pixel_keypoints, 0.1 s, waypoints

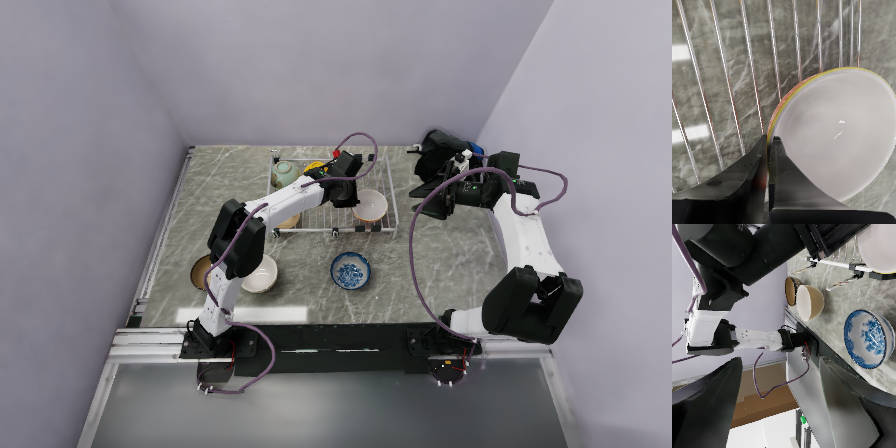R 203 -62 719, -88 -18 44, 31 48 82, 65. L 49 -68 915, 29 -5 96, 95 -7 -30, 6. Camera 855, 2 -51 -86

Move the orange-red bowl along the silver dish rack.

R633474501580446496582477504 L505472520517473520512475517
